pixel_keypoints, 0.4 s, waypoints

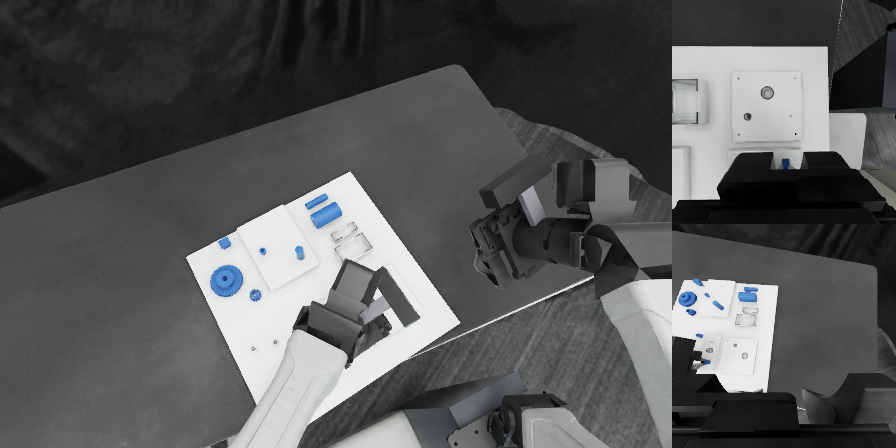R 246 51 626, -33 -5 94, 81 -53 26, 59. L 18 210 712, 31 24 92, 52 77 -38, 7. Camera 762, 0 -42 -91

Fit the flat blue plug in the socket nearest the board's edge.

R724567500638572499677528501 L486687499515695497503665503
